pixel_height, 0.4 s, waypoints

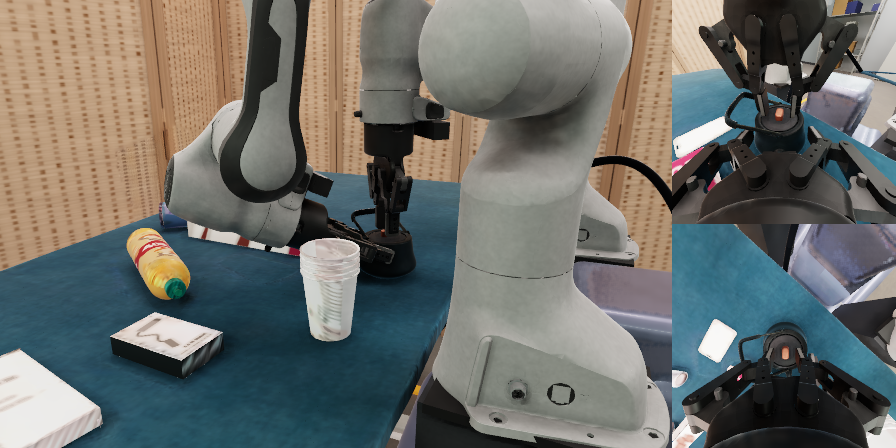R 80 237 770, 1 100 0, 27 -1 -96, 34. L 60 276 759, 84 41 35, 39 0 -92, 85. Camera 325, 0 30 95, 100 1 0

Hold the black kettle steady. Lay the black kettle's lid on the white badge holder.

R387223086500500501466 L376247049500500500460
